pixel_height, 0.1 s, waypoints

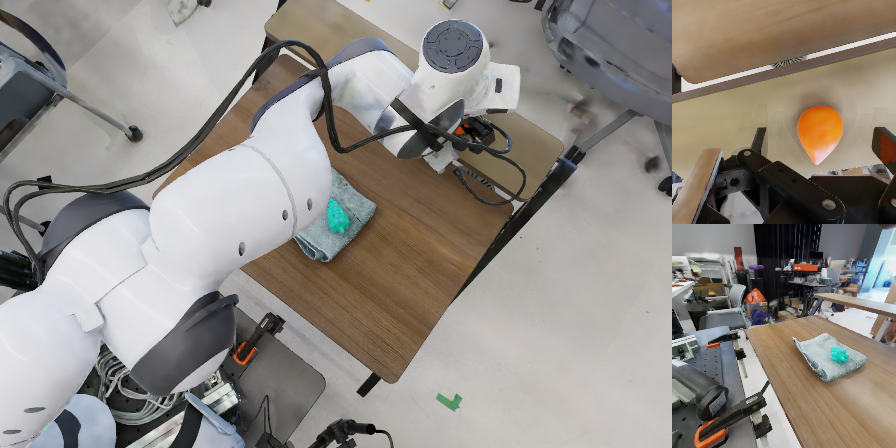R 234 795 429, 28 94 21, -61 0 79, 89. Camera 948, 0 96 28, 100 0 0

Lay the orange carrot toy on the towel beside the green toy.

R460122143502501498501
